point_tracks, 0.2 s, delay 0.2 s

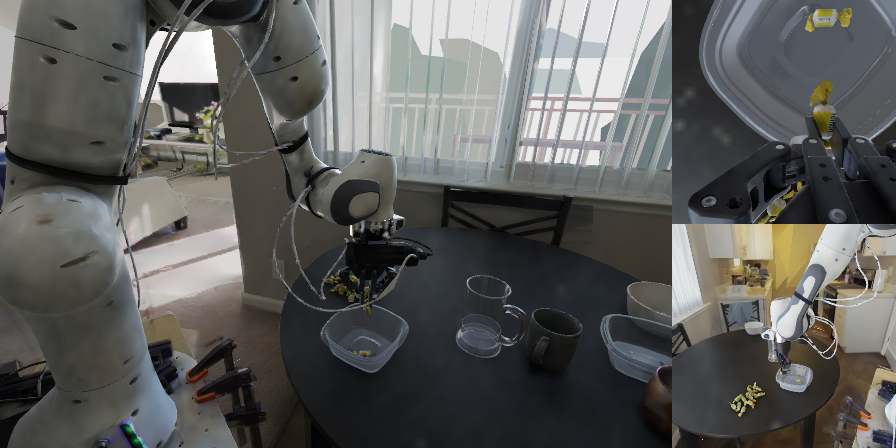R 68 178 834, -3 92 39, -100 -1 -6, 14. Camera 584, 0 -92 -40
0: (369.0, 255.1, 0.788)
1: (373.2, 301.5, 0.835)
2: (358.3, 301.6, 0.833)

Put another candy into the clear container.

0: (364.4, 279.5, 0.770)
1: (366.8, 325.2, 0.818)
2: (357.9, 325.4, 0.817)
